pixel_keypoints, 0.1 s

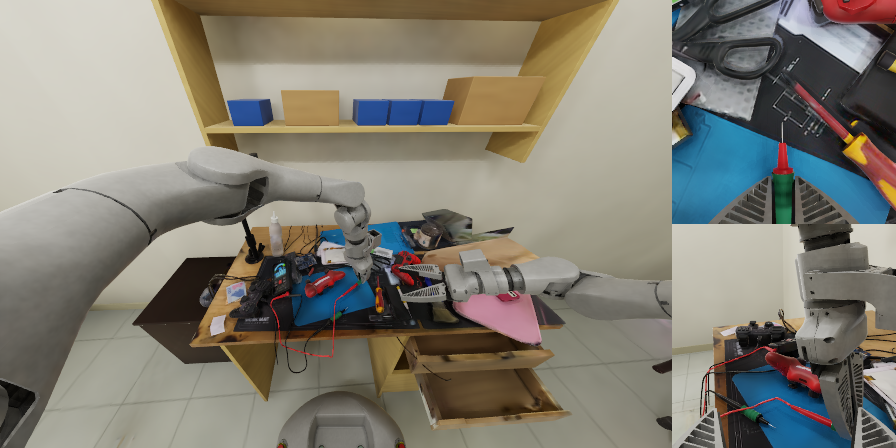R 207 177 568, -92 15 37, 22 -56 80, 93. L 101 214 735, 16 72 68, 62 46 -64, 12. Base. Camera 647, 0 -82 -58

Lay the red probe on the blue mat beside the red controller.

R613585500569614493567564506 L523561513527590516524585506 B500500500
